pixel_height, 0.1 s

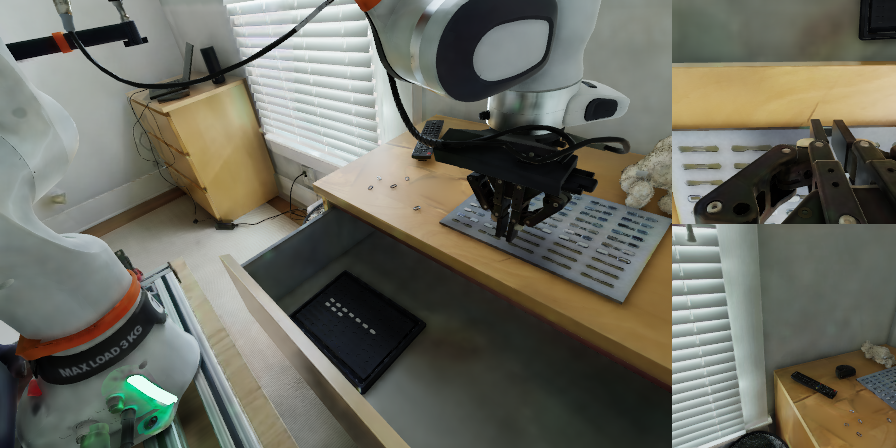R 203 344 382, 3 100 0, -64 2 77, 12. Camera 407, -10 60 79, 99 16 0

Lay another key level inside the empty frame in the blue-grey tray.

R538231060500497503501
